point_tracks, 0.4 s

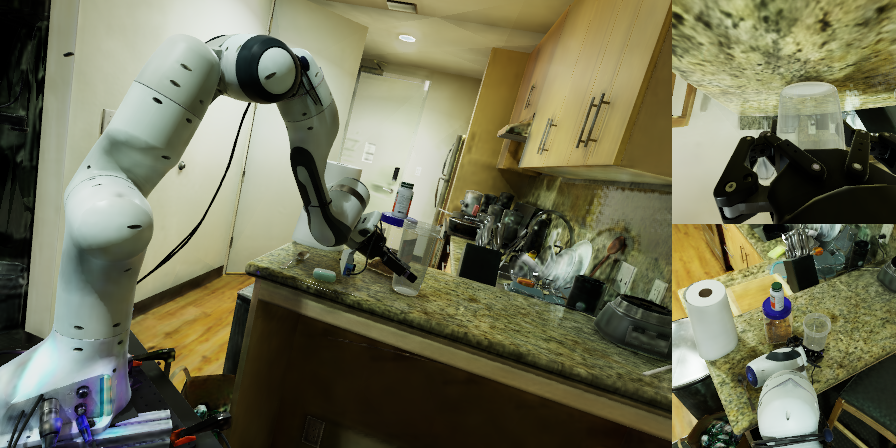R 203 137 1076, 80 59 13, -1 -19 98, 81. Camera 345, 22 -96 -19
0: (376.6, 248.8, 1.061)
1: (415.5, 281.2, 1.026)
2: (408.1, 269.2, 1.126)

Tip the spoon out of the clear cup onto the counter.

0: (376.8, 248.1, 1.060)
1: (414.4, 278.3, 1.044)
2: (409.5, 270.5, 1.108)
